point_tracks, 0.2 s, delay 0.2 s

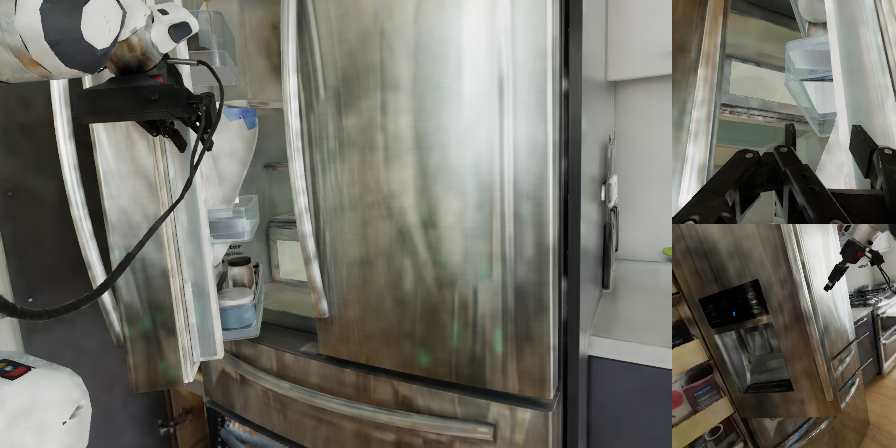R -231 -132 731, 19 54 82, -98 1 21, 45. Camera 394, -7 -98 -16
0: (157.5, 86.0, 0.633)
1: (213.3, 142.9, 0.724)
2: (177.6, 145.0, 0.738)

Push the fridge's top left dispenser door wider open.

0: (207.7, 83.2, 0.660)
1: (258.6, 137.3, 0.749)
2: (224.1, 140.2, 0.767)
